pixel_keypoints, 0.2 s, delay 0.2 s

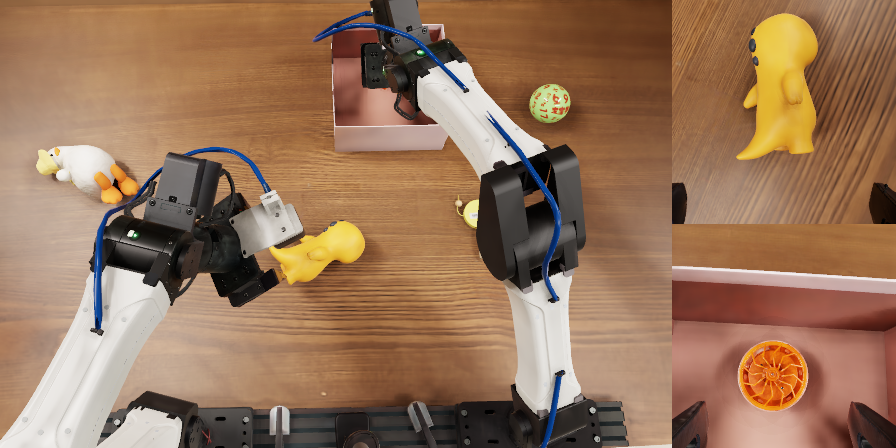R 92 -270 928, -5 -33 94, 100 -8 2, 66. L -96 36 753, 45 6 89, 41 87 -27, 83. Camera 893, 0 -30 -95

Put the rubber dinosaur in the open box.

R576268366538254379582250381 L372537500443589501417492499
